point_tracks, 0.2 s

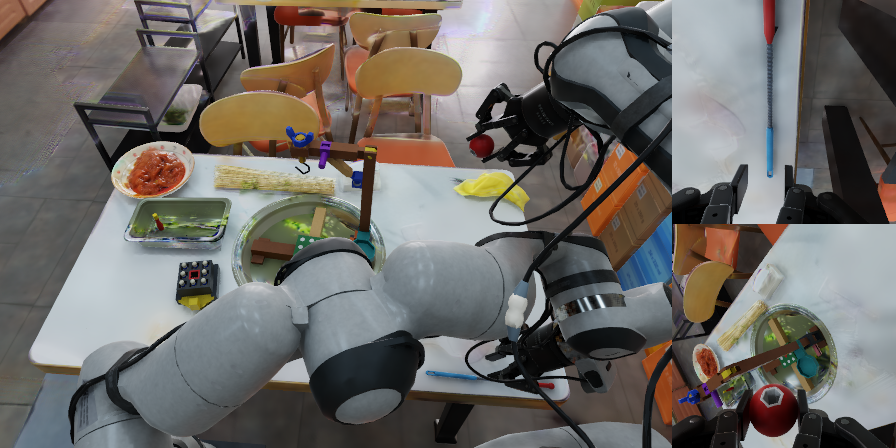R 243 -130 732, -43 24 87, 58 81 7, 40. L 316 287 882, -49 49 72, -11 79 -61, 35. Camera 952, 0 -63 -78
0: (542.2, 113.1, 0.628)
1: (471.4, 131.3, 0.730)
2: (491.8, 161.1, 0.734)
10: (542.9, 349.9, 0.795)
11: (495.0, 380.5, 0.866)
12: (492.0, 353.6, 0.899)

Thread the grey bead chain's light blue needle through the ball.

0: (542.2, 113.1, 0.628)
1: (478.1, 141.0, 0.731)
2: (485.2, 151.4, 0.733)
10: (538.6, 348.2, 0.809)
11: (491.5, 379.8, 0.876)
12: (488.6, 353.3, 0.911)
